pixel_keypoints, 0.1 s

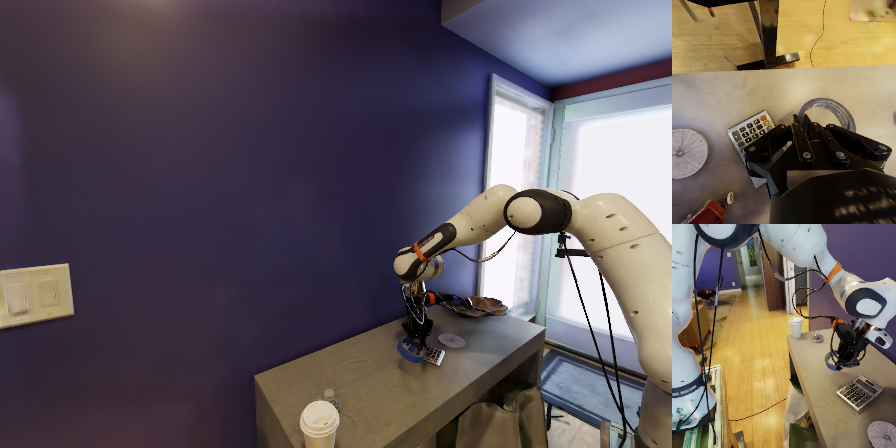R 298 427 949, 8 96 -28, -88 -7 -47, 14. Camera 636, -1 -99 -13

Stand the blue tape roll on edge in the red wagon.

R585621516589671526585672532
